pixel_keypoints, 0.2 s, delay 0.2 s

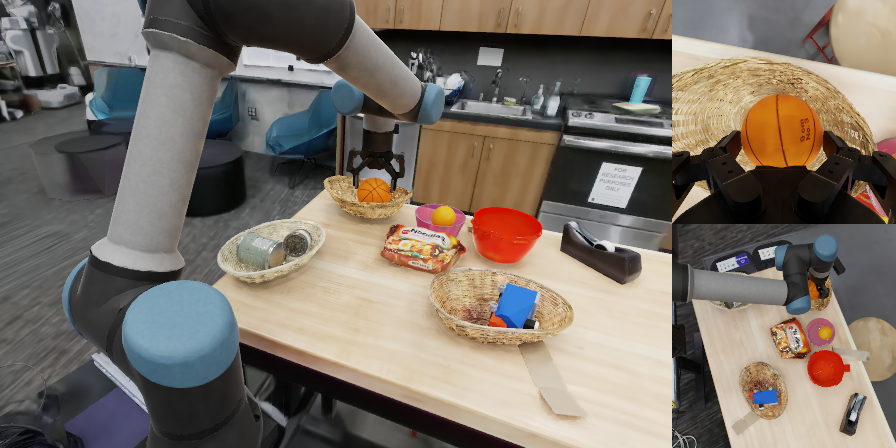R 100 -95 1007, -2 88 48, 97 13 -20, 85. Camera 467, 2 -88 -48

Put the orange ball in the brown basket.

R541378499528444494548446504
